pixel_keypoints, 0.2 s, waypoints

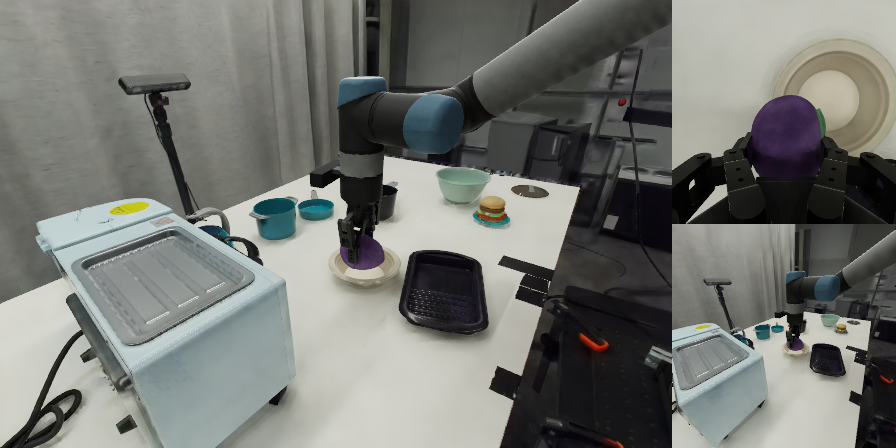R 48 47 648, 3 89 45, 49 -41 77, 52. Camera 446, -3 -89 -45

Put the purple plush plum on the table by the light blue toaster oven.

R525448493520541519528530471
